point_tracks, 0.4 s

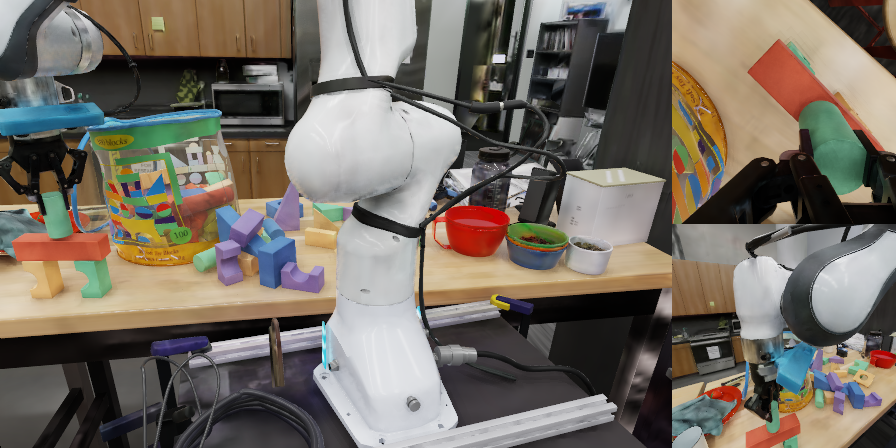R -491 -32 747, 0 93 37, -70 27 -66, 32. Camera 421, 0 -93 -37
0: (35.7, 136.3, 0.702)
1: (70.4, 202.1, 0.764)
2: (36.2, 209.3, 0.730)

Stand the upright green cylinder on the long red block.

0: (35.5, 134.9, 0.702)
1: (60.0, 202.9, 0.754)
2: (46.9, 205.6, 0.741)
